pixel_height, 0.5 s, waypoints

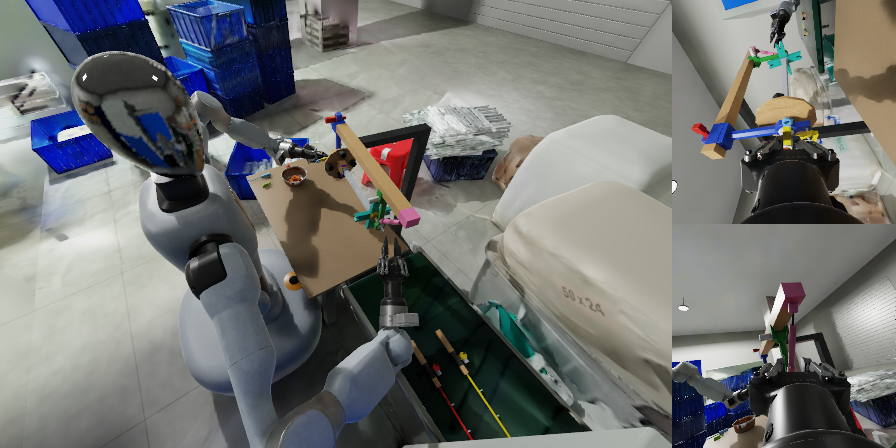R 163 636 481, 2 -37 93, 96 26 8, 28. L -37 694 978, 87 -14 -46, 20 98 8, 14. Camera 1304, 0 76 65, 100 0 0

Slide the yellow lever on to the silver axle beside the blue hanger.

R391240668500500500499 L329159611500500500486
